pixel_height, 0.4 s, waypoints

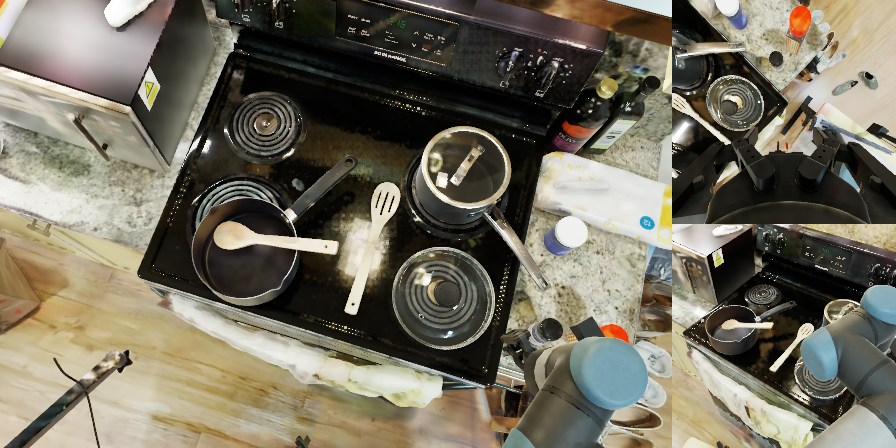R 296 910 35, 0 100 1, 47 1 -88, 85. Camera 1211, 0 95 30, 100 0 0

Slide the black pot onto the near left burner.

R432352282499523500488
